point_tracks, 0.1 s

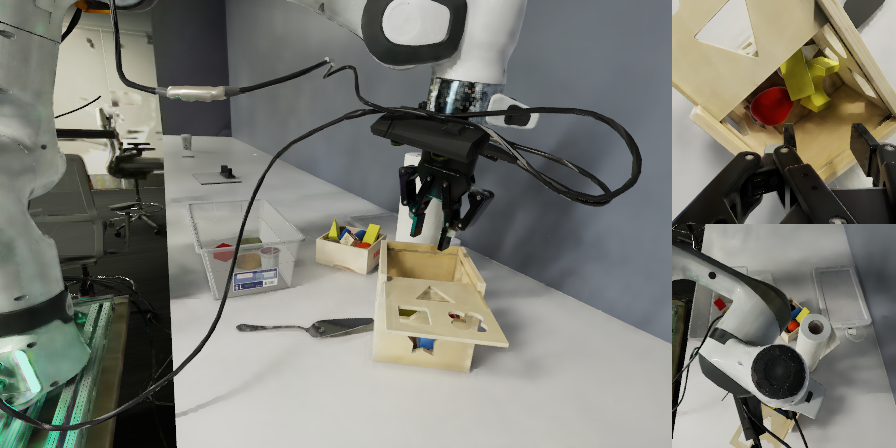R 142 18 520, -8 89 45, -67 -38 64, 45. Camera 351, 4 -95 -31
0: (448.9, 158.1, 0.466)
1: (449.5, 245.3, 0.499)
2: (412.9, 227.6, 0.541)

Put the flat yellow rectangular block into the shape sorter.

0: (449.5, 155.6, 0.466)
1: (449.7, 243.5, 0.497)
2: (413.3, 226.0, 0.539)
